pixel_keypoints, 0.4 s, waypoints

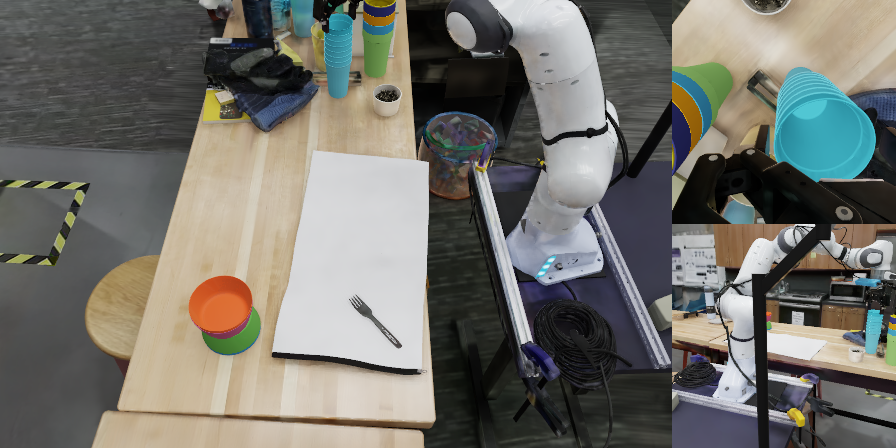R 8 -510 1382, 0 61 79, -75 53 -40, 88. Camera 1012, 0 -61 -80

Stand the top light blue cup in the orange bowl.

R503142501512197494494212507
